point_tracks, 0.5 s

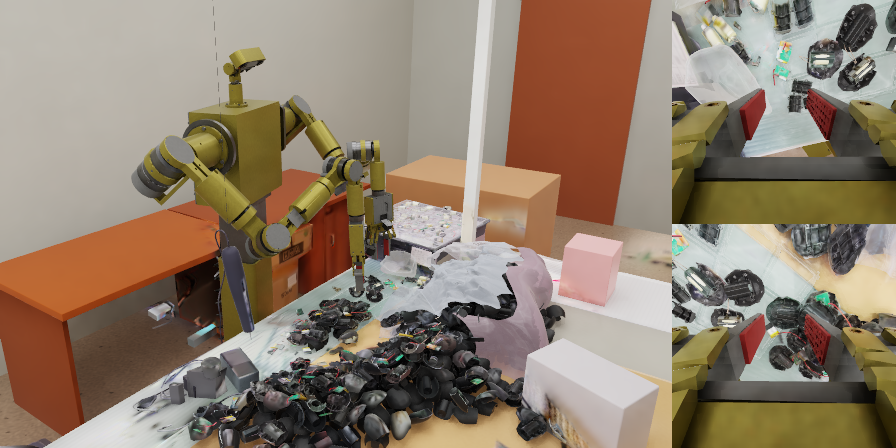R 72 176 1793, 7 94 33, -8 34 -94, 45. L 149 98 1983, 6 96 27, -79 21 -57, 46. Camera 874, 0 -94 -34
0: (358.0, 245.6, 1.753)
1: (360.6, 278.1, 1.824)
2: (359.6, 287.4, 1.763)
10: (379.4, 218.7, 1.951)
11: (373.4, 255.9, 1.965)
12: (388.3, 251.2, 2.002)

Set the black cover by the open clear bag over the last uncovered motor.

done
